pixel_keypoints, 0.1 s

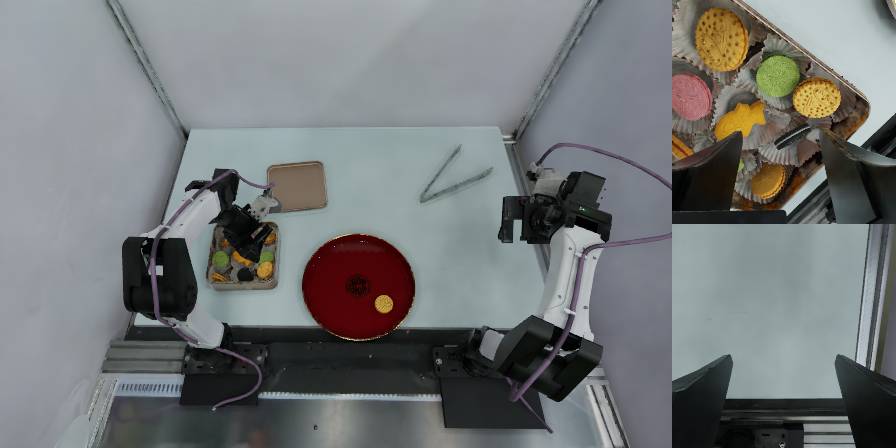R 430 22 855, 2 -7 100, 100 0 -2, 85. L -227 69 981, 37 44 82, 61 55 -57, 65. Camera 959, -2 -51 -86

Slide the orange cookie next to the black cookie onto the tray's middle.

R712523500661514500706514500 L392508499426553495414528494
